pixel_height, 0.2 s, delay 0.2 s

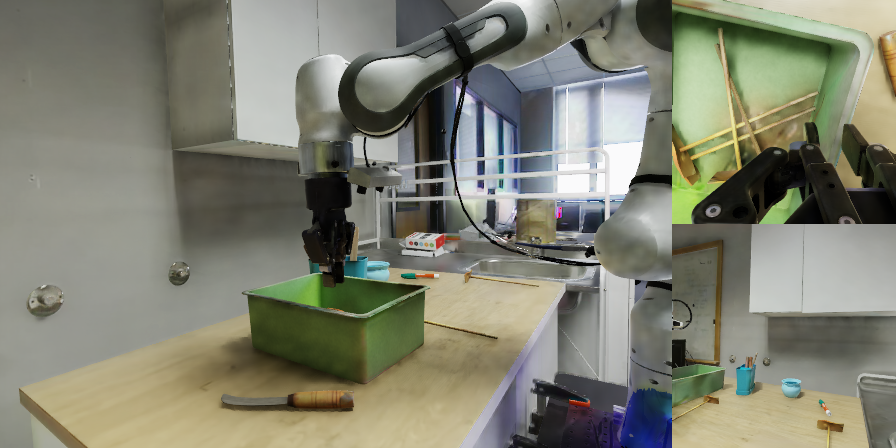R -9 128 633, 2 100 3, -48 4 -88, 25. Camera 292, 0 6 100, 100 4 0

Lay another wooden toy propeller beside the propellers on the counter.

R324276166496501503499
